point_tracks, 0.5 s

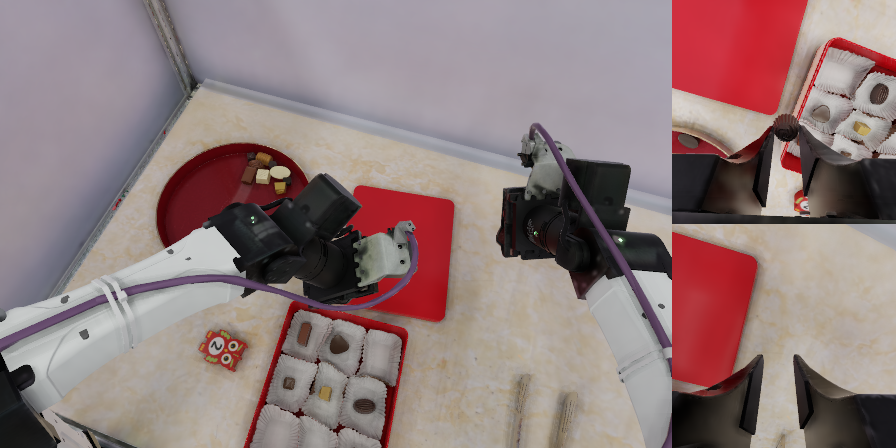R 280 16 683, -5 -22 97, 100 -7 3, 32. L 13 98 649, 56 34 76, 7 89 -45, 26. Camera 750, 0 -46 -89
0: (553.1, 256.5, 0.566)
1: (496.2, 235.4, 0.682)
2: (528.3, 233.0, 0.683)
10: (294.5, 268.5, 0.558)
11: (346.2, 304.1, 0.639)
12: (343.7, 274.8, 0.660)

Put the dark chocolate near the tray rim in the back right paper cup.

0: (553.1, 256.4, 0.566)
1: (496.1, 235.3, 0.682)
2: (528.3, 232.9, 0.683)
10: (328.6, 312.0, 0.539)
11: (374.9, 341.4, 0.621)
12: (375.2, 327.6, 0.630)
